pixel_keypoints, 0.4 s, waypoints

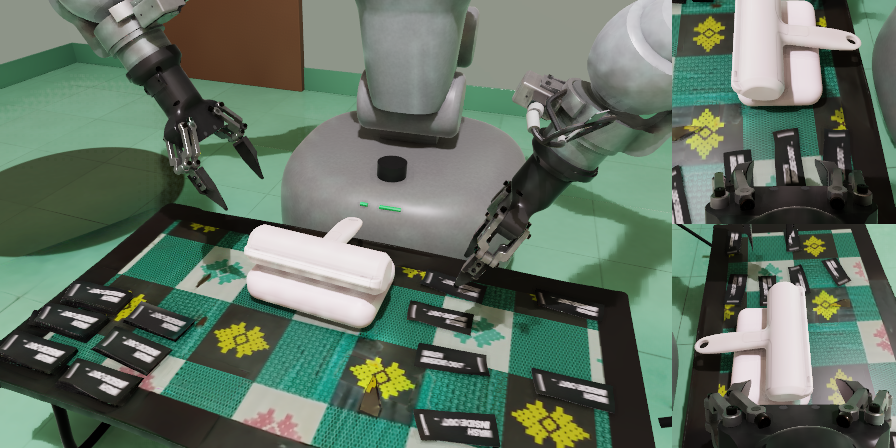R -122 -45 659, 53 81 26, -38 50 -78, 88. L 160 52 626, -39 67 63, 39 -50 77, 64. Camera 490, 0 -84 -55

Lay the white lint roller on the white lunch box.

R353329502429421505384479500 L689460500635534503621594497
